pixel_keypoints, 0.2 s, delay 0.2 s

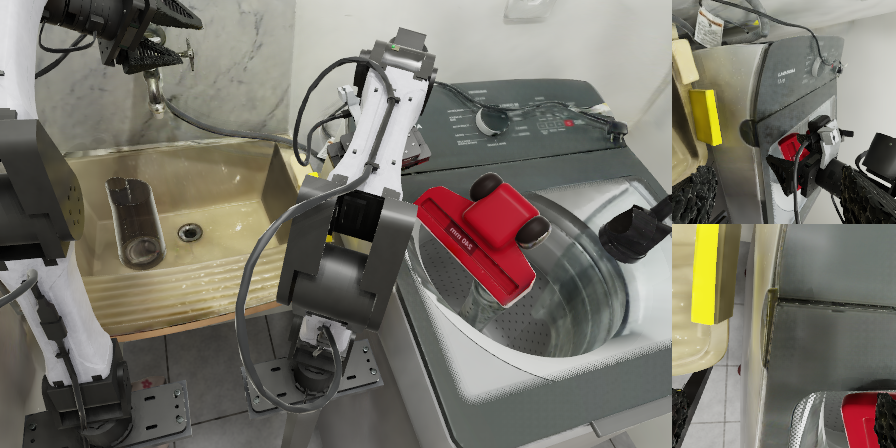R 61 -82 753, -3 35 94, 94 -32 15, 93. L -202 -243 623, 70 3 71, 63 -49 -60, 63. Camera 1253, 14 -63 -77

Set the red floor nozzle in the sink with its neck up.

R584365467544456472607400470 L250177500361193502336257498
